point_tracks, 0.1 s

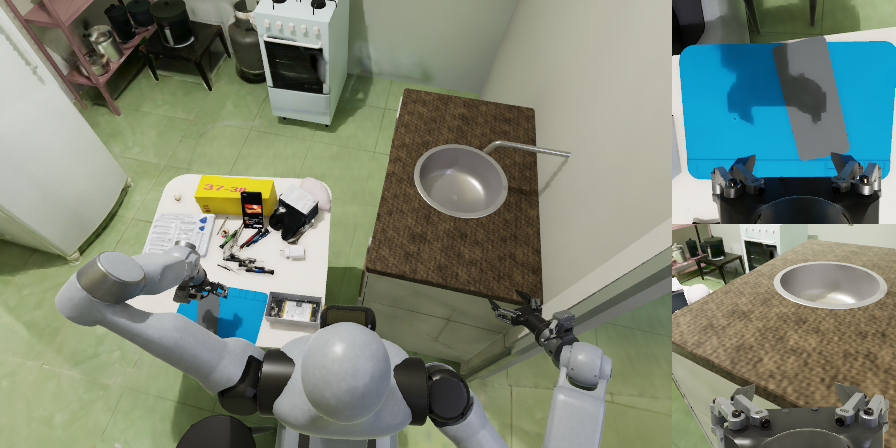R 494 211 1127, -24 -38 89, 96 -25 15, 90. L -412 244 1291, 4 47 88, -99 -11 10, 85. Camera 1311, 0 -52 -86
0: (530.9, 319.6, 1.020)
1: (486.0, 300.1, 1.119)
2: (518.9, 289.9, 1.136)
10: (202.3, 284.3, 1.185)
11: (199.7, 294.1, 1.296)
12: (229.5, 298.0, 1.286)

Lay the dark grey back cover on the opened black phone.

10: (194.4, 284.8, 1.210)
11: (190.0, 297.6, 1.313)
12: (220.6, 296.9, 1.315)
